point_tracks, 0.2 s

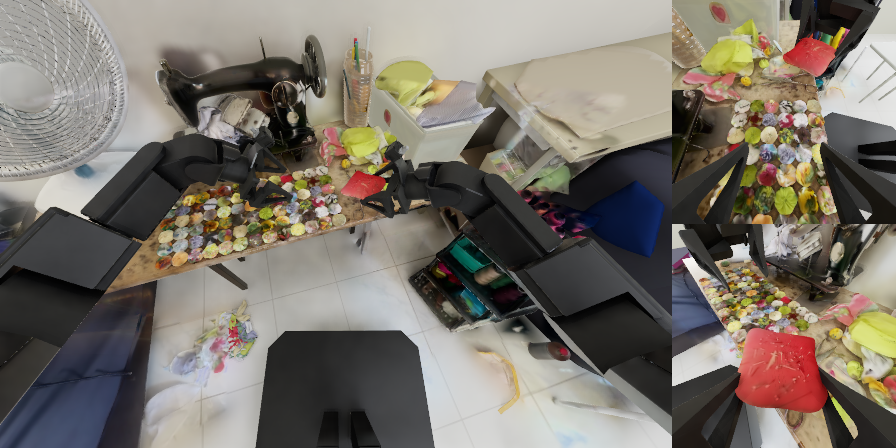R 81 -80 526, -79 -3 62, 39 -79 47, 75. L -118 -94 515, 74 14 66, 27 83 -49, 81. Base. Camera 500, 0 -50 -87
0: (423.8, 185.4, 0.452)
1: (364.0, 204.8, 0.504)
2: (377.2, 175.2, 0.548)
10: (228.6, 166.2, 0.436)
11: (287.8, 199.9, 0.490)
12: (280.7, 166.9, 0.540)
base: (0.000, 0.000, 0.000)

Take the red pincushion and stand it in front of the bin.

0: (432.5, 189.5, 0.453)
1: (372.9, 203.9, 0.512)
2: (385.6, 179.6, 0.549)
10: (244.6, 165.3, 0.442)
11: (302.1, 197.1, 0.497)
12: (292.5, 165.1, 0.546)
base: (0.000, 0.000, -0.001)
